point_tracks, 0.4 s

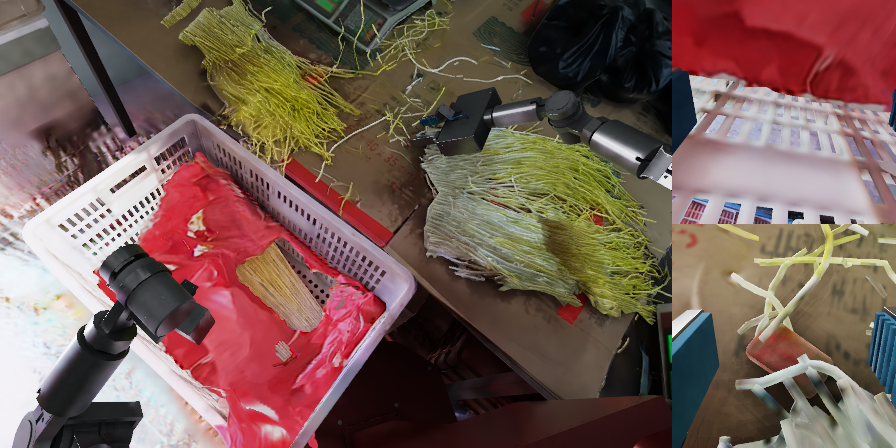R 197 -214 931, -67 -2 75, 45 -80 39, 56. L -278 176 722, -13 43 89, 87 48 -10, 74. Camera 760, 13 -43 -89
0: (468.2, 122.6, 0.841)
1: (414.8, 143.4, 0.916)
2: (427.0, 120.0, 0.945)
10: (164.7, 305.0, 0.615)
11: (203.2, 335.3, 0.717)
12: (159.7, 308.9, 0.727)

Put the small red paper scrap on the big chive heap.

0: (466.6, 123.8, 0.843)
1: (413.4, 144.4, 0.918)
2: (425.6, 121.1, 0.948)
10: (163.2, 305.6, 0.615)
11: (202.0, 335.8, 0.717)
12: (158.5, 309.4, 0.727)
